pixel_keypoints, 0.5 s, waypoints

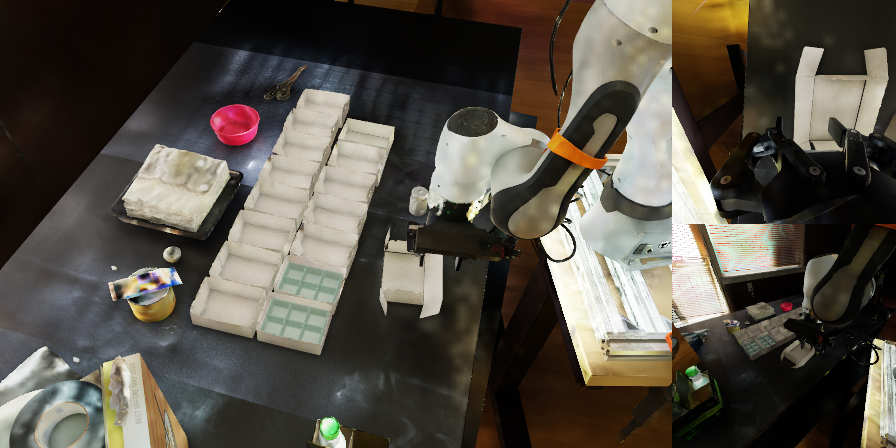R 197 75 1059, 0 66 75, -99 -11 9, 64. Camera 916, 0 -65 -76

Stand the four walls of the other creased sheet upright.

R605521540617582539578576538
